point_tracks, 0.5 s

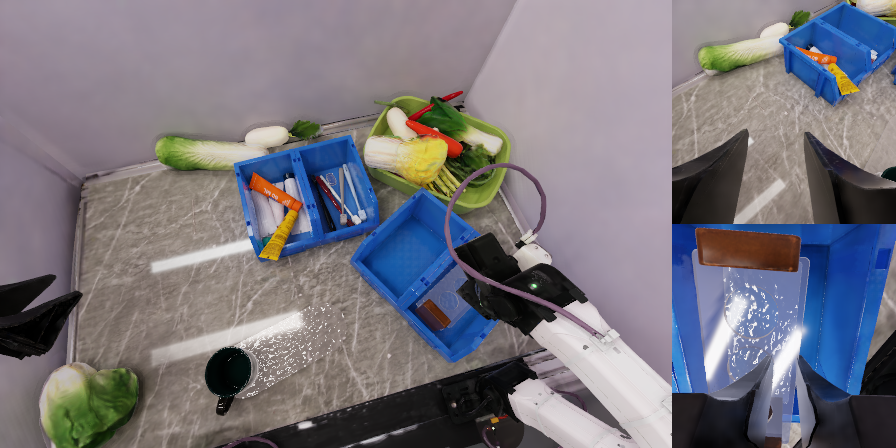R 290 144 645, 36 4 93, 70 65 -30, 23. L -407 94 450, 42 -75 52, 91 39 -17, 50. Camera 758, 0 -40 -91
0: (480.1, 305.0, 0.533)
1: (467.3, 286.2, 0.652)
2: (484.6, 301.0, 0.639)
10: (-30.6, 371.1, 0.388)
11: (72.9, 299.2, 0.444)
12: (36.6, 278.7, 0.456)

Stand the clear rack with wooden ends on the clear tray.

0: (507.3, 298.2, 0.442)
1: (490.7, 280.6, 0.558)
2: (500.5, 288.2, 0.552)
10: (-30.7, 371.0, 0.388)
11: (72.9, 299.2, 0.444)
12: (36.5, 278.6, 0.456)
